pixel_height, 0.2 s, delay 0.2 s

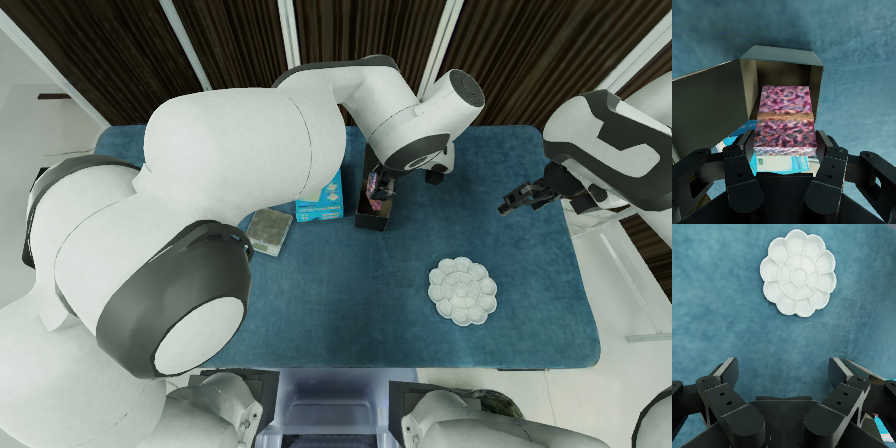R 388 637 300, -23 97 -7, -93 -24 -27, 85. L 96 685 387, -30 95 5, -16 0 -99, 56. Camera 870, 0 92 38, 100 0 0

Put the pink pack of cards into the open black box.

R519208233500500500501 L377194122500499500460
